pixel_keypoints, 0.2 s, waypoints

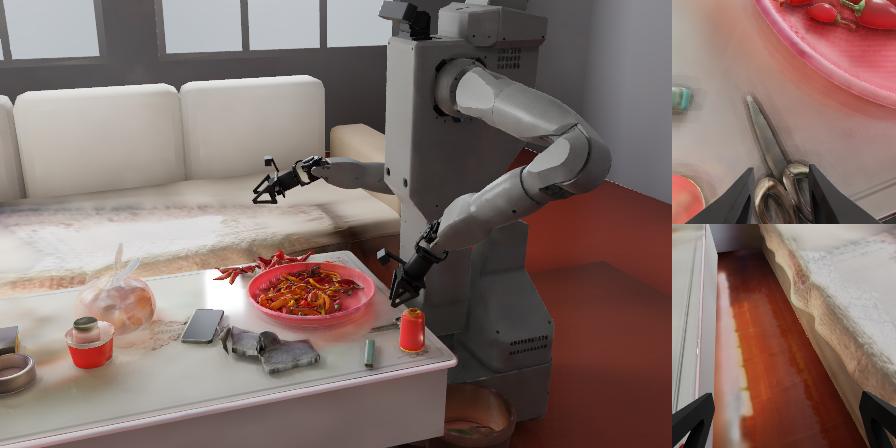R -262 -93 2301, -91 42 7, -9 -34 94, 89. L 152 198 1813, -52 80 31, 2 -34 94, 33. Camera 886, 0 -94 -34

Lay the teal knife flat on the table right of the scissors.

R454435500421465502421452498 L586553488560596494558612491
